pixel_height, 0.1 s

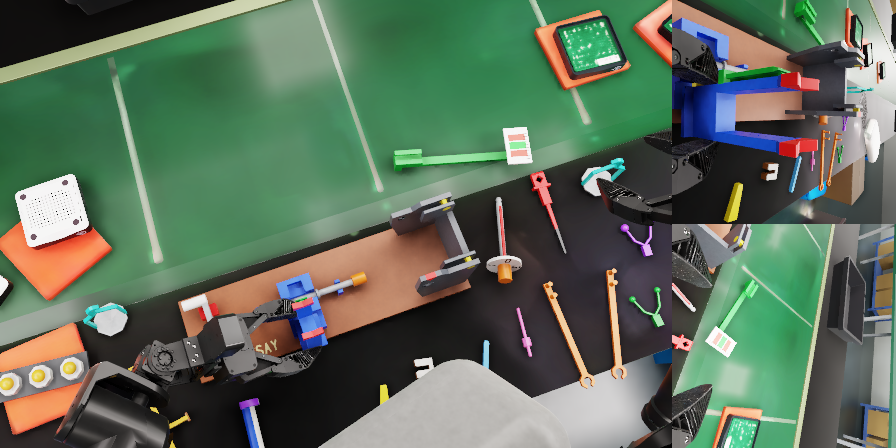R 383 899 368, -55 57 61, 76 4 65, 92. L -38 1086 160, 82 50 28, 33 -1 -94, 52. Camera 1142, 0 96 29, 100 0 0

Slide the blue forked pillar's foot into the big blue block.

L311330059501500500486
